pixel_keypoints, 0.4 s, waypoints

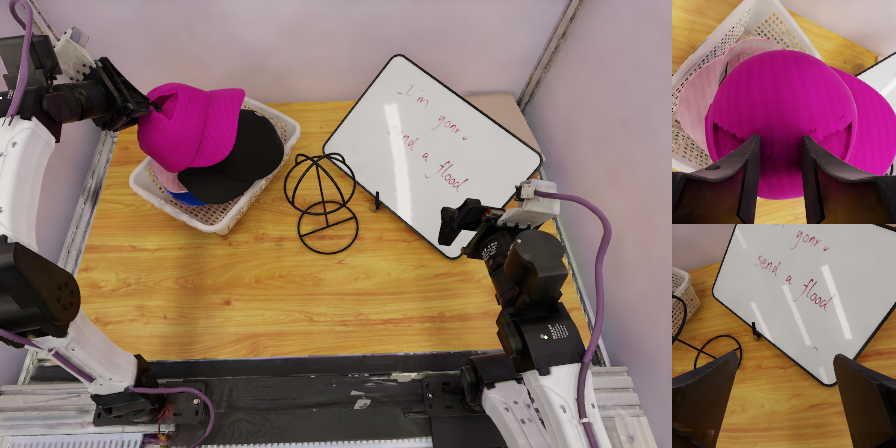R 233 -14 698, -6 -74 67, 97 13 22, 85. L -352 -214 757, 30 -40 86, 81 -37 -46, 28. Camera 847, -1 -49 -87

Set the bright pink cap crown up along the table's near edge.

R656573500 L259340489315318498308326481
